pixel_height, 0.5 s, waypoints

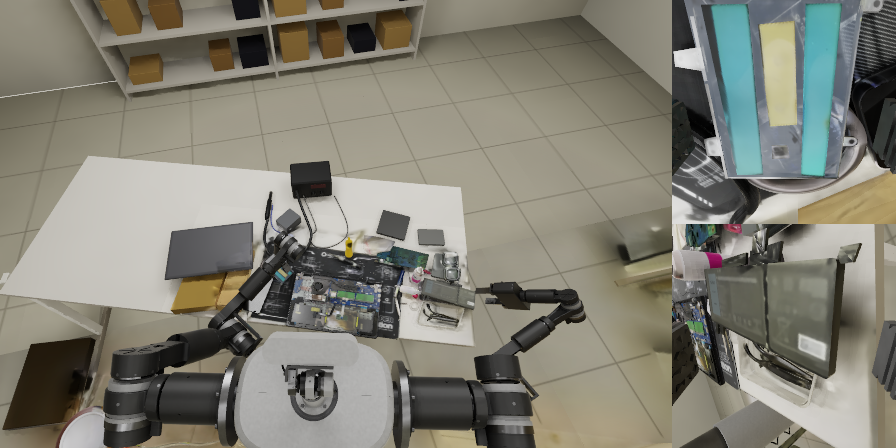R 558 1319 526, -67 68 28, 66 73 -20, 76. L -242 1381 676, -16 98 7, -65 -5 -76, 80. Camera 1428, 0 84 54, 100 0 0

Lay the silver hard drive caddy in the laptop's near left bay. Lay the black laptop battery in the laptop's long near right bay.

R480300073509500531489 L280270028500500501500
